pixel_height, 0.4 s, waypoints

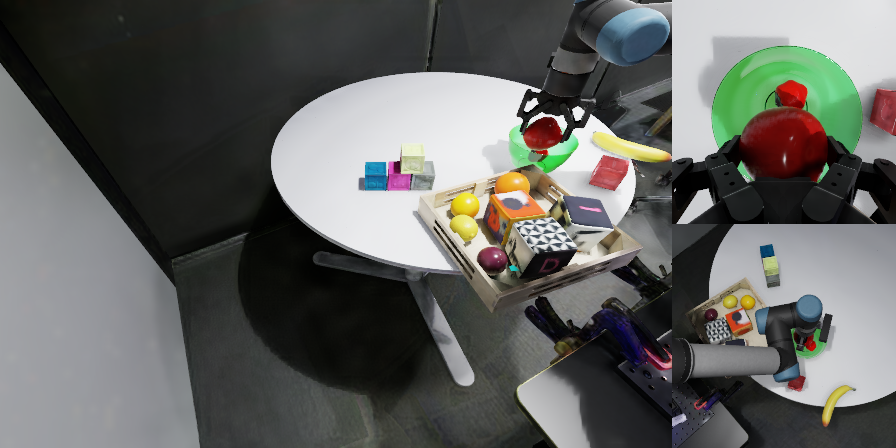R 464 446 700, -1 100 0, 85 0 -52, 76. Camera 548, -6 71 70, 100 8 0

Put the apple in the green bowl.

R540145074500500500461
